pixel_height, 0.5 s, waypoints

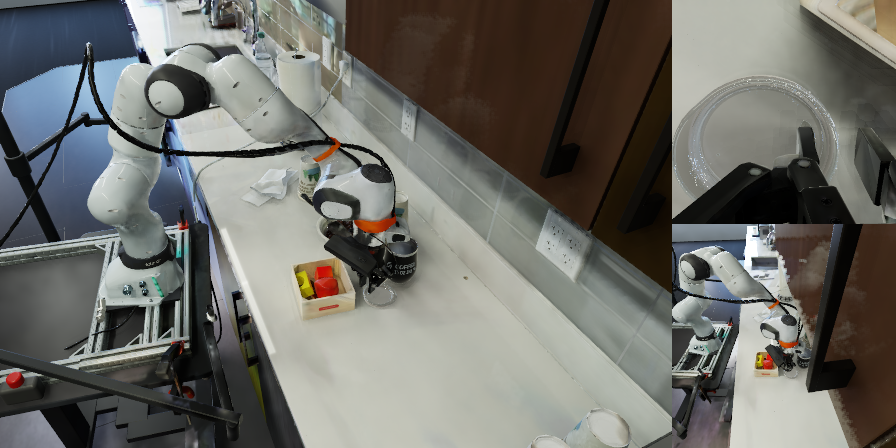R 85 901 874, 0 100 0, -72 0 69, 27. Camera 925, 0 63 78, 100 0 0

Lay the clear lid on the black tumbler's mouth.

R368285025500500500501
